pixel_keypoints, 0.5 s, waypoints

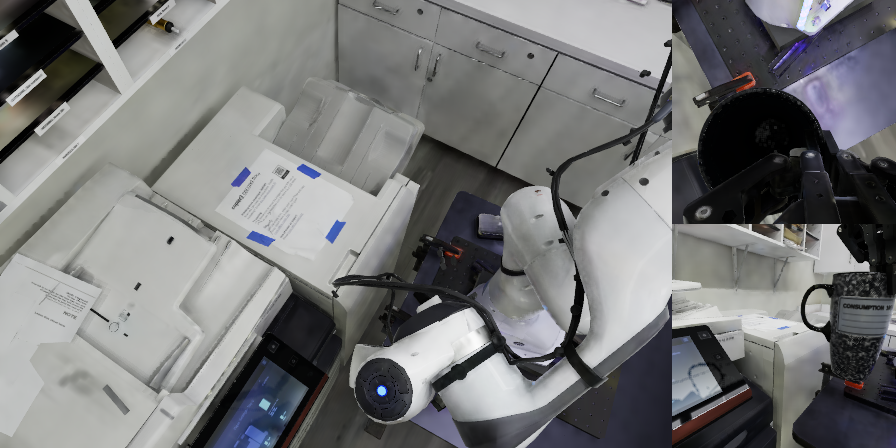R 167 261 835, 34 21 92, 52 77 -37, 8. Camera 1020, 0 -43 -90

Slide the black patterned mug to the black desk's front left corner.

R594759545600741537607756541
